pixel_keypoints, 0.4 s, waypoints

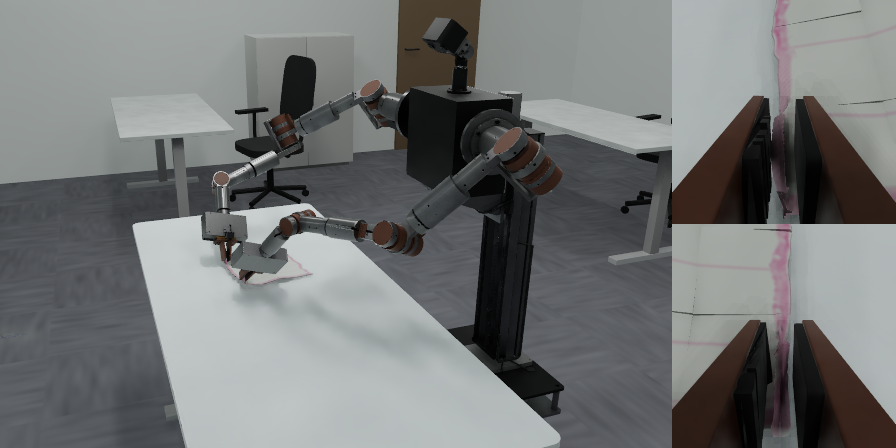R -357 106 2123, 13 91 -39, -86 -10 -50, 9. L -278 154 1985, -52 52 68, 84 17 51, 9. Camera 863, 0 -94 -34

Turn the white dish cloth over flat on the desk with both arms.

R389498500398550502384548497 L427547500417577503402574498
